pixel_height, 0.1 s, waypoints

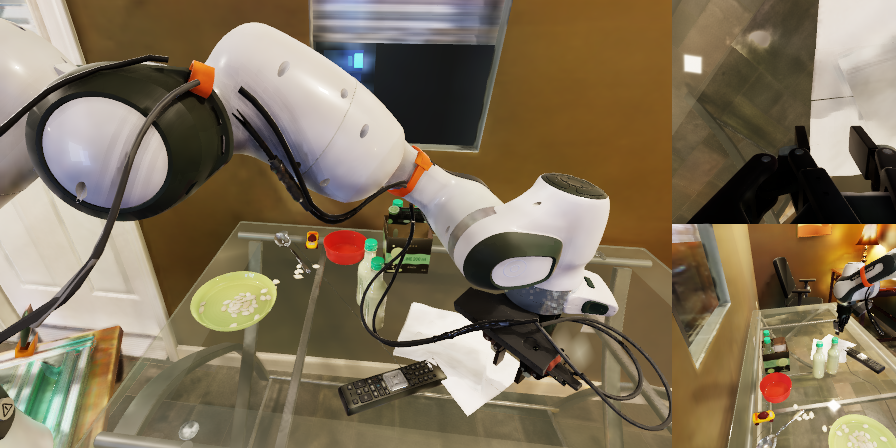R 301 495 383, 6 100 4, -54 0 84, 36. Camera 546, 1 50 87, 100 -1 0

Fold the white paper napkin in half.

R511372041500501499501
